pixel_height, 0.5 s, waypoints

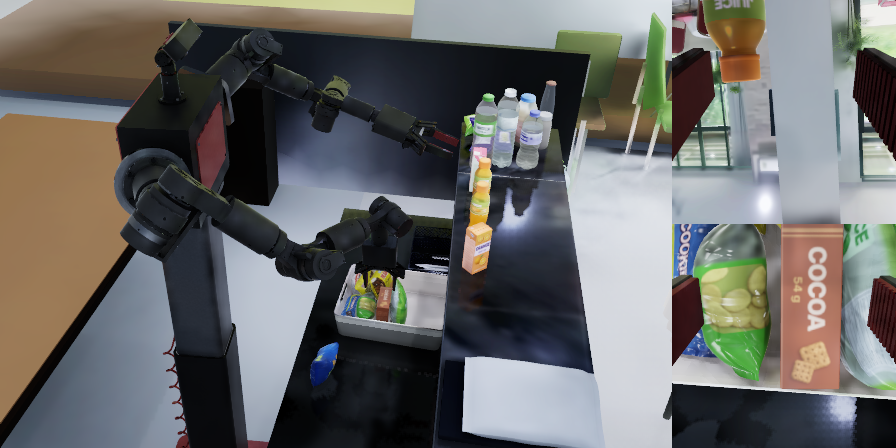R 128 1343 1649, 5 95 30, 98 0 -17, 73. L 313 941 1737, 91 26 -33, 36 -7 93, 63. Camera 1513, 0 56 83, 100 0 0

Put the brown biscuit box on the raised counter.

R382291151500500500485 L452149572500500500501
